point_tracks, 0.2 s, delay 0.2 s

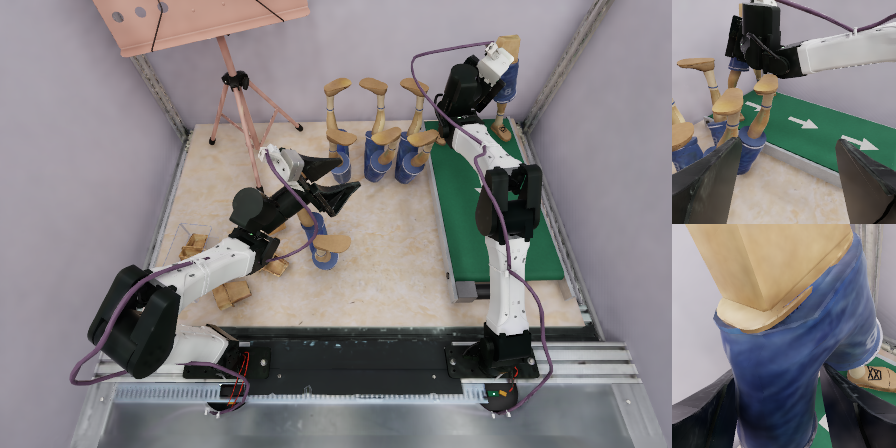R 388 -379 911, 69 -64 33, 70 71 -10, 58. L 16 -104 690, 80 -60 -6, 49 71 -51, 69. Camera 860, -4 -50 -87
0: (456.3, 105.0, 0.871)
1: (471.5, 71.2, 0.914)
2: (493.5, 90.9, 0.907)
10: (296.7, 208.2, 0.697)
11: (355.4, 186.6, 0.668)
12: (333.1, 158.6, 0.712)

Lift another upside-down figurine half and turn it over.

0: (455.7, 106.6, 0.877)
1: (477.0, 78.3, 0.918)
2: (487.5, 87.9, 0.914)
10: (297.5, 208.6, 0.697)
11: (356.4, 187.4, 0.667)
12: (334.1, 159.1, 0.712)
